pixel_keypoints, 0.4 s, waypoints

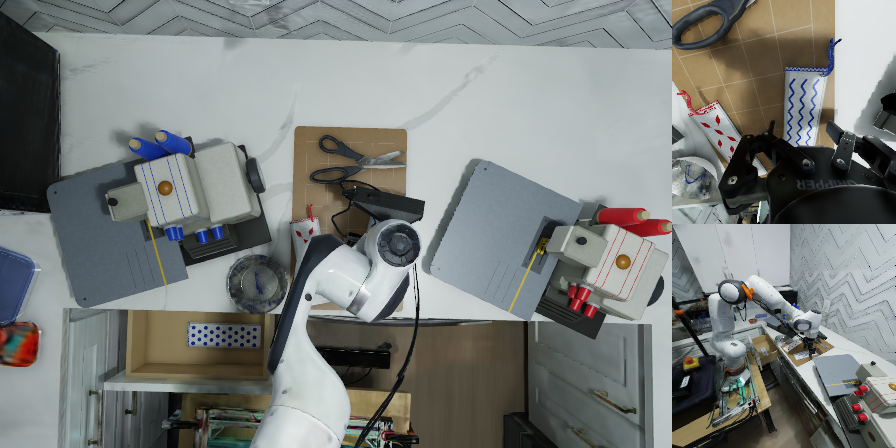R 92 50 1121, -2 5 100, 97 23 1, 88. Camera 1147, 0 -3 -100

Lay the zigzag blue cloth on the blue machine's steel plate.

R546533515519524514563540513
